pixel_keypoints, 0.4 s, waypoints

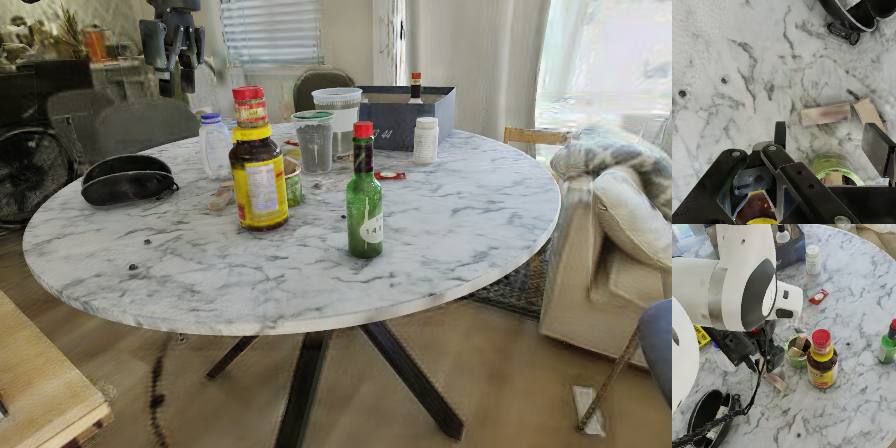R -252 -213 624, -13 89 43, 17 -40 90, 60. Camera 280, -5 -89 -44

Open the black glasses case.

R307269700291370666296362641
